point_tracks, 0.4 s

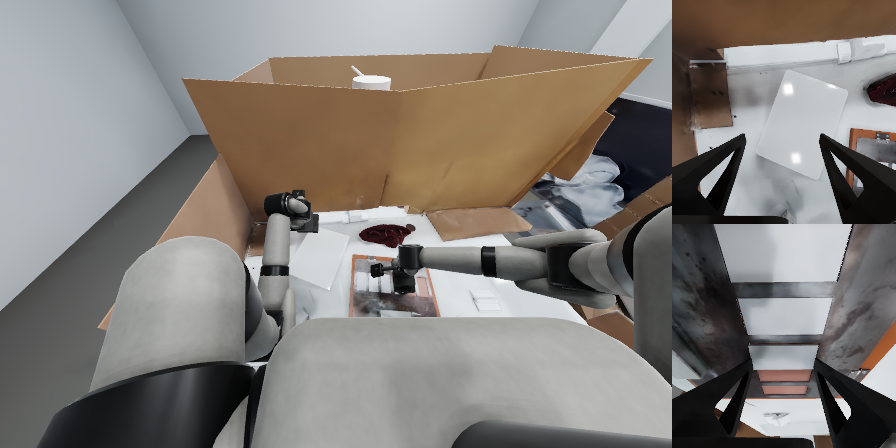R 243 222 702, 16 69 71, 12 -72 68, 73. L -127 12 700, 0 25 97, 100 0 0, 89. Base. Camera 693, -1 -69 -72
0: (404.1, 266.3, 0.617)
1: (402.6, 295.6, 0.670)
2: (399.6, 272.2, 0.734)
10: (295.0, 218.1, 0.584)
11: (316.5, 227.2, 0.700)
12: (287.2, 227.3, 0.700)
base: (0.000, 0.000, 0.000)

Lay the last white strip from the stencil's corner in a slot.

0: (402.7, 265.9, 0.619)
1: (401.1, 294.6, 0.673)
2: (398.3, 272.2, 0.734)
10: (295.0, 218.2, 0.584)
11: (316.5, 227.2, 0.700)
12: (287.2, 227.2, 0.700)
base: (0.000, 0.000, -0.001)
